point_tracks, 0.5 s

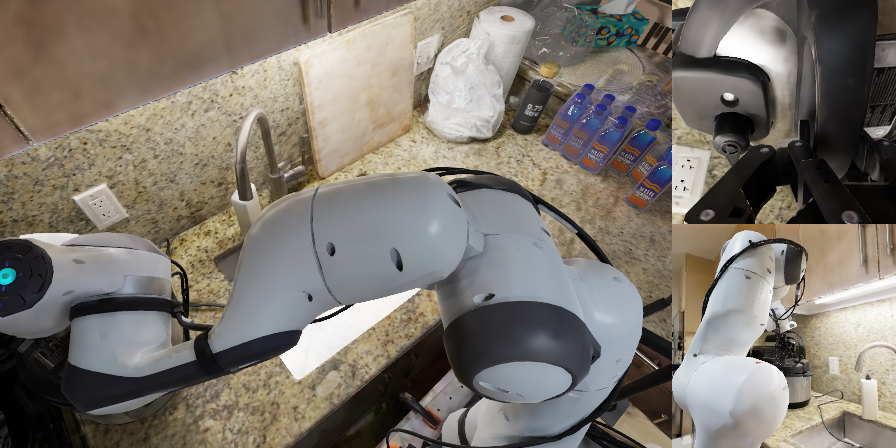R -425 153 637, -40 31 86, -53 69 -50, 28. Camera 889, 0 -59 -80
0: (56.1, 309.7, 0.534)
1: (84.4, 307.4, 0.649)
2: (58.7, 331.5, 0.625)

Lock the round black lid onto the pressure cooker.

0: (55.3, 309.7, 0.550)
1: (78.2, 316.4, 0.659)
2: (67.5, 326.4, 0.648)
